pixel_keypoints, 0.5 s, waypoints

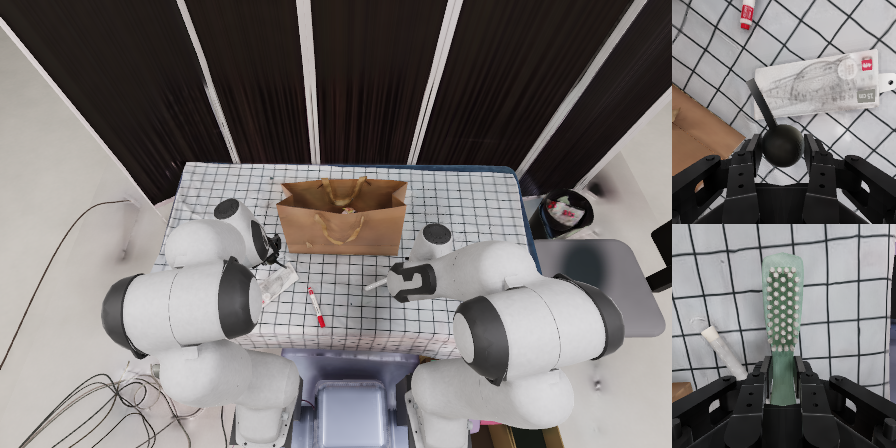R 253 191 1155, 2 51 86, -15 85 -50, 19. L -220 111 1177, 17 46 87, -82 55 -13, 37. Camera 1182, -1 -50 -86

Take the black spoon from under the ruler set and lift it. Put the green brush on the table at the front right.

R624575498613592494614601502 L454540471470565469473557467
